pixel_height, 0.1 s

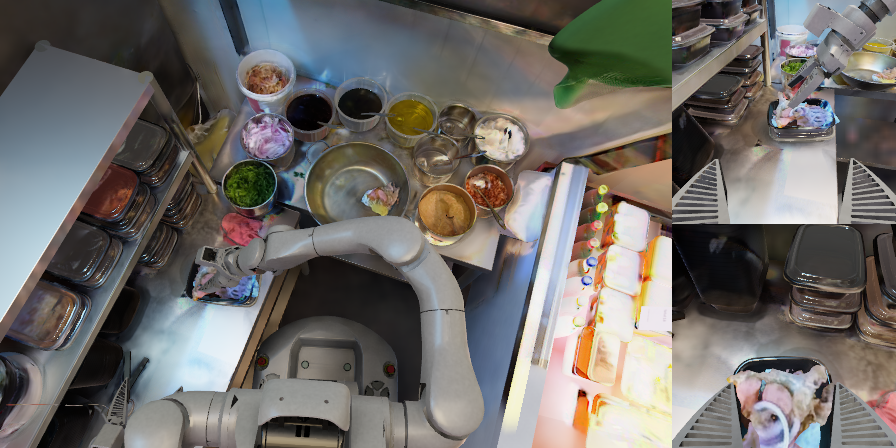R -366 1245 313, -61 79 9, 15 0 99, 92. L -431 1129 7, 11 57 82, 99 0 -14, 119. Camera 1407, 0 94 34, 100 0 0

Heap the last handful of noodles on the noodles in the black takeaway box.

R208272161500500500499 L153388278
